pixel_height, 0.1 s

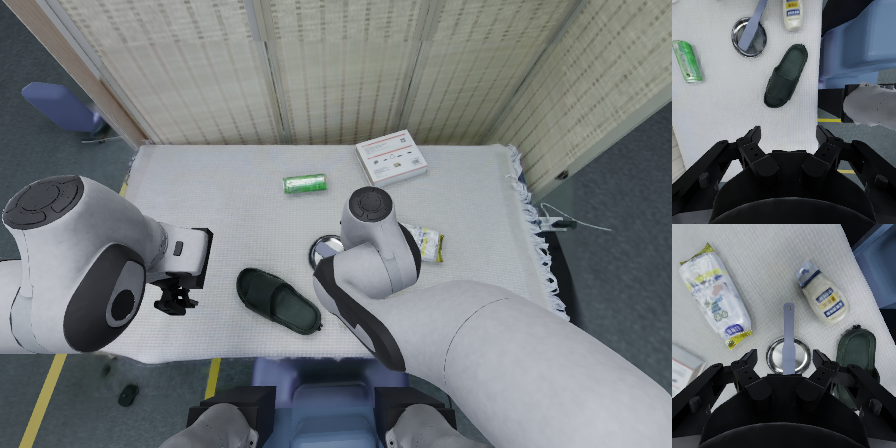R 60 739 218, 0 100 3, -58 3 -81, 85. L -269 582 122, 3 100 -3, -1 -3 -100, 85. Camera 887, 1 92 39, 100 -1 0

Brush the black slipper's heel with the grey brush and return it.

R357259152496499501499
